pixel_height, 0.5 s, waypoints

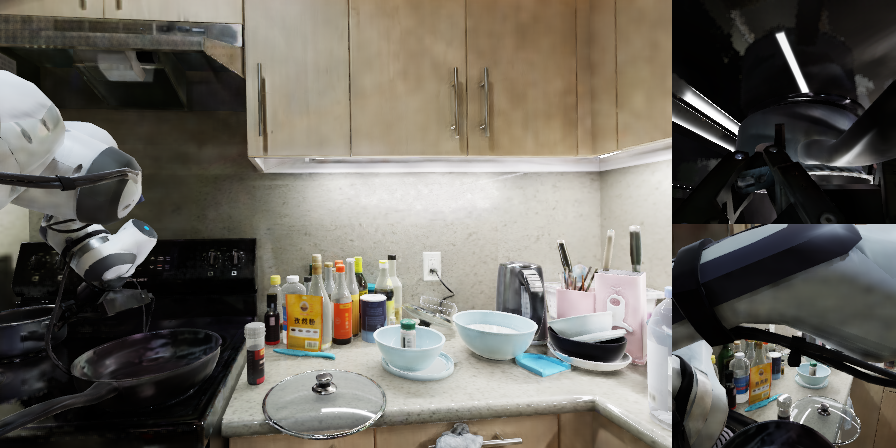R -703 251 849, -68 71 15, -20 1 -98, 54. Camera 387, 0 1 100, 100 2 0

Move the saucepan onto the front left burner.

R072322134499504501446
